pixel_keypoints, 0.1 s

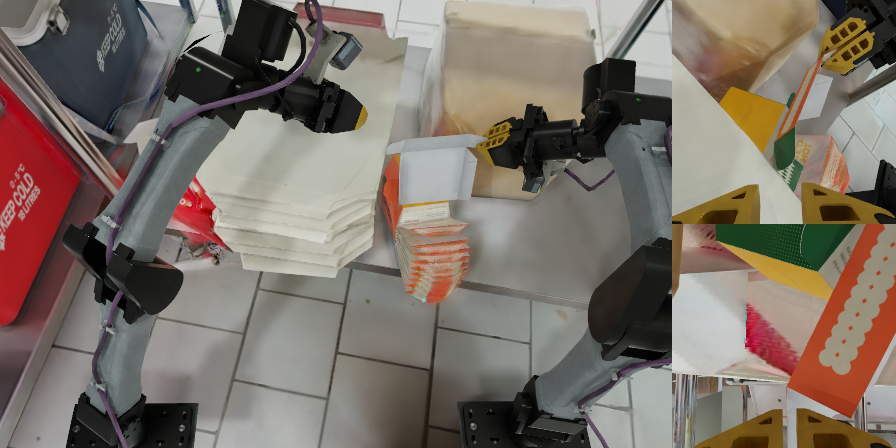R 239 -125 758, -80 -2 61, -33 86 -40, 1. L 30 -161 692, 83 10 55, 46 44 -77, 14. Camera 875, 0 -43 -90

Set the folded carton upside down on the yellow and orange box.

R729390497649387495647400498 L448305500525340502516332497
